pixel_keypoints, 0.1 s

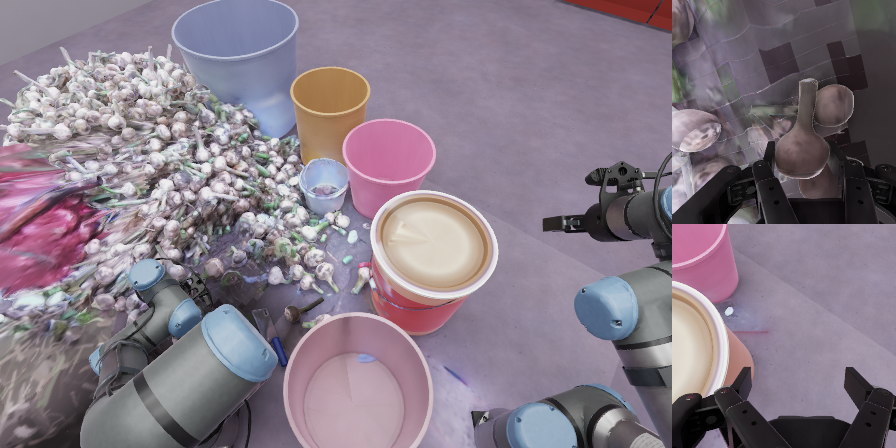R 499 7 780, 2 9 100, 100 1 -2, 87. L -434 291 1071, 1 58 82, 56 67 -48, 52. Camera 1083, -1 -57 -82

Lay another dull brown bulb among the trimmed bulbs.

L337611470355643482351629464
